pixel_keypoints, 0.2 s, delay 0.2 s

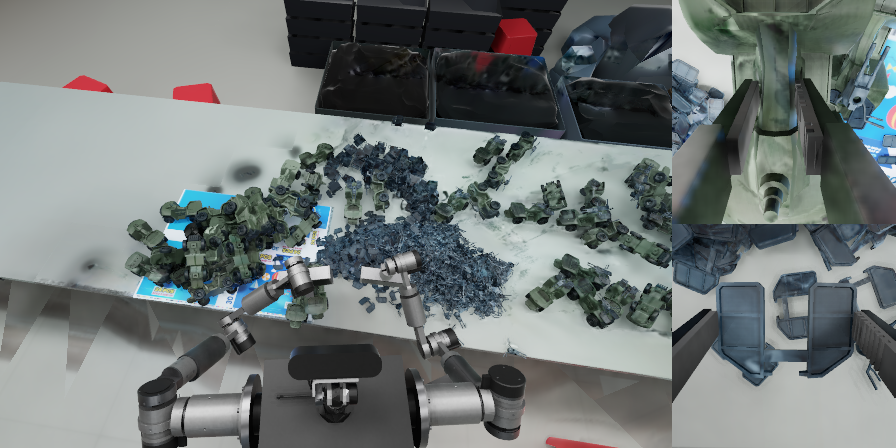R 167 222 1365, 3 32 95, 99 11 -7, 63. L -76 219 1282, 12 37 92, -99 13 8, 18. Camera 1384, 1 -55 -83

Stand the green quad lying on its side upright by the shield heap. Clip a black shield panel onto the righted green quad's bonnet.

R548581500539589499550591501 L493582556490601543495602545
